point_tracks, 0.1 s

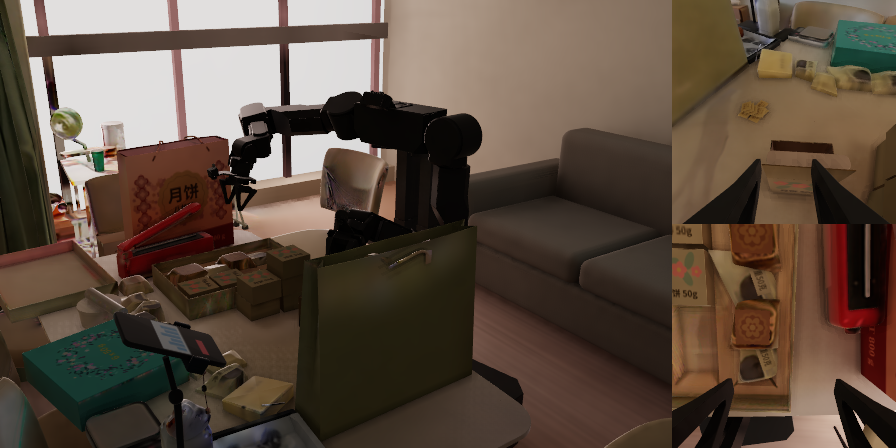R -309 -62 2045, -21 96 19, -58 -28 76, 78. L -6 105 1715, -43 67 -60, -88 -17 44, 38. Base. Camera 848, 0 -94 -34
0: (241.7, 165.3, 2.022)
1: (242.1, 208.0, 2.008)
2: (227.1, 199.7, 2.083)
10: (353.1, 233.1, 1.787)
11: (323.5, 262.8, 1.727)
12: (343.6, 267.3, 1.702)
base: (0.000, 0.000, 0.000)

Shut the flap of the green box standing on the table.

0: (241.7, 165.3, 2.022)
1: (242.2, 208.0, 2.007)
2: (227.0, 199.6, 2.083)
10: (350.5, 233.6, 1.785)
11: (320.5, 263.1, 1.726)
12: (340.3, 267.7, 1.700)
